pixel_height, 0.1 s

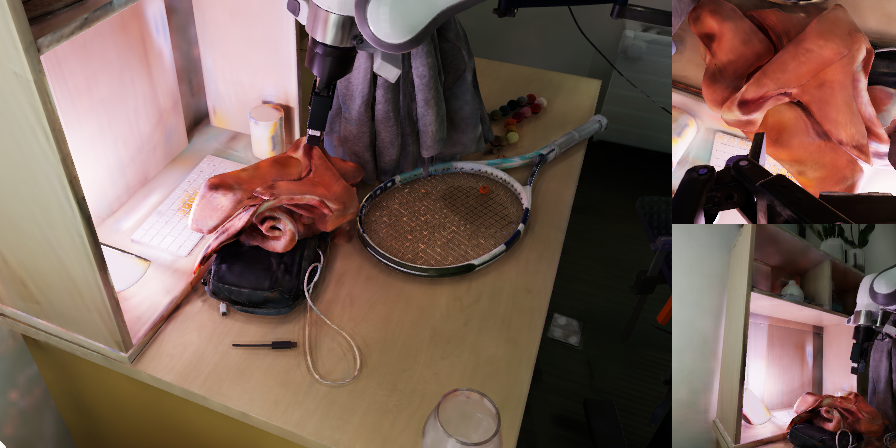R -31 538 873, -20 98 6, -7 4 -100, 86. Camera 761, 0 65 76, 100 0 0

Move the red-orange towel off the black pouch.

R313139202500500500499
